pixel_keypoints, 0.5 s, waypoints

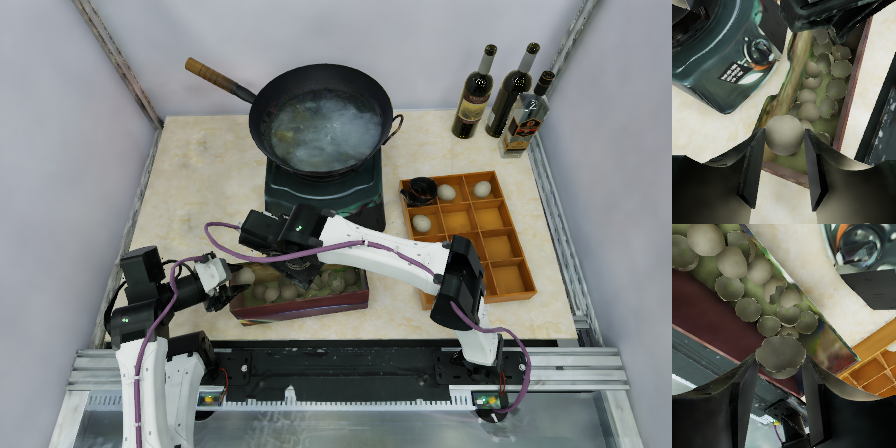R -51 93 855, -9 17 98, 54 -82 20, 39. L -194 109 840, 81 -28 51, 46 85 -26, 38. Camera 959, -4 -48 -88

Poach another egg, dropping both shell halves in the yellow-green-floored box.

R478558498466587497485544500 L348610500414603497399553503
